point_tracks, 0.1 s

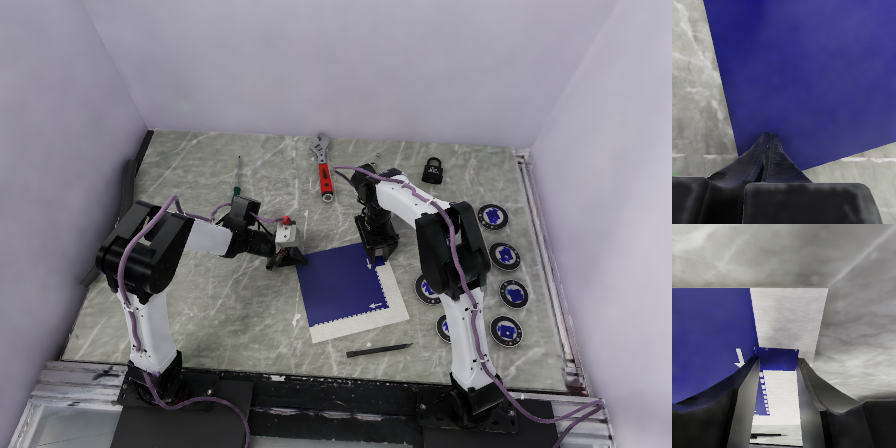R 105 83 1018, 0 55 84, 97 -21 14, 28. L -82 90 1005, 91 25 32, -4 85 -53, 0. Camera 920, 1 -53 -85
0: (382.4, 231.5, 0.918)
1: (368.7, 259.0, 1.015)
2: (387.0, 254.7, 1.022)
10: (255.8, 249.5, 0.966)
11: (302.8, 264.0, 1.000)
12: (303.4, 256.8, 1.010)

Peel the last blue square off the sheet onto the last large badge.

0: (390.2, 219.9, 0.886)
1: (378.5, 242.9, 0.992)
2: (386.3, 241.2, 0.995)
10: (253.2, 254.5, 0.973)
11: (298.8, 269.7, 1.013)
12: (299.2, 262.7, 1.025)
